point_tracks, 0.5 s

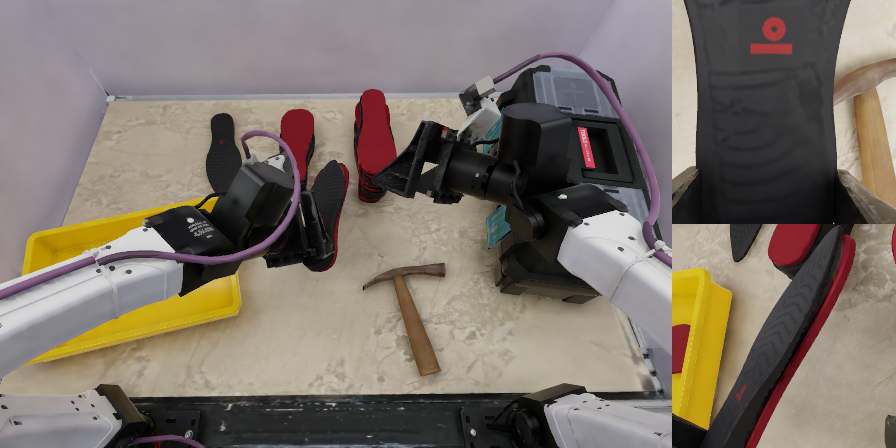R 97 -69 578, -68 -33 65, 69 0 72, 90. L -36 39 617, 42 -8 91, 88 -21 -42, 50. Camera 694, 0 -49 -87
0: (470.6, 201.5, 0.500)
1: (377.3, 175.7, 0.538)
2: (417.9, 181.9, 0.618)
10: (272.2, 259.8, 0.509)
11: (332.6, 243.4, 0.602)
12: (296.0, 251.3, 0.632)

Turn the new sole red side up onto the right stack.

0: (435.5, 177.4, 0.531)
1: (359.8, 125.7, 0.547)
2: (387.5, 154.8, 0.640)
10: (261.9, 214.3, 0.504)
11: (334.9, 194.1, 0.568)
12: (323.9, 200.7, 0.591)
